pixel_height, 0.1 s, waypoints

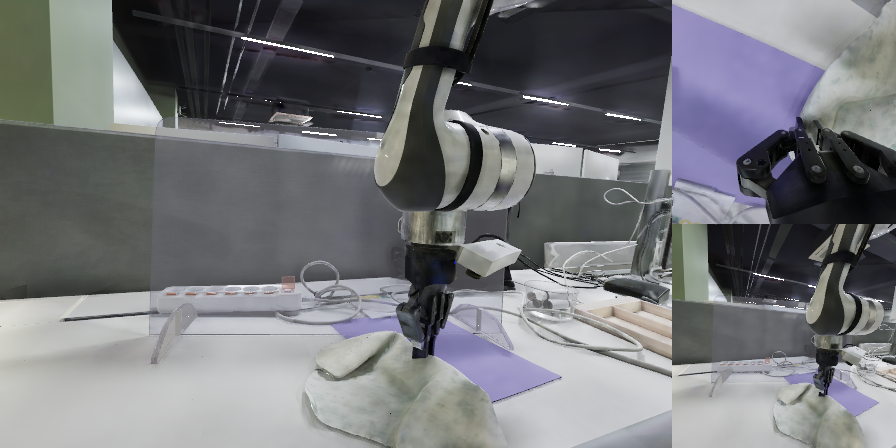R 145 235 480, 1 100 0, -68 1 -73, 17. Camera 282, 1 10 100, 100 -5 0

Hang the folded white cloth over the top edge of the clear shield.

R422354044499502501483
